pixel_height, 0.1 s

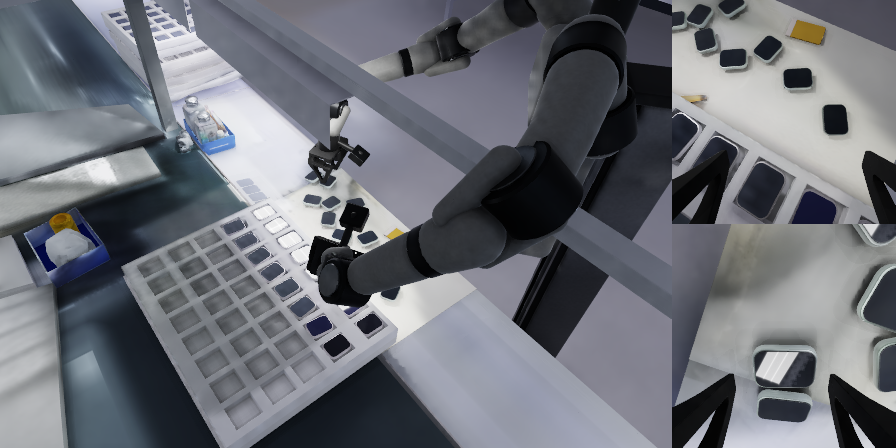R -20 822 1007, -1 100 0, -48 0 -88, 62. L 32 710 596, 29 70 65, 91 1 -41, 89. Camera 846, 0 71 70, 100 0 0

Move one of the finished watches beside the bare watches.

R328175017500501500499 L353262136500500500499
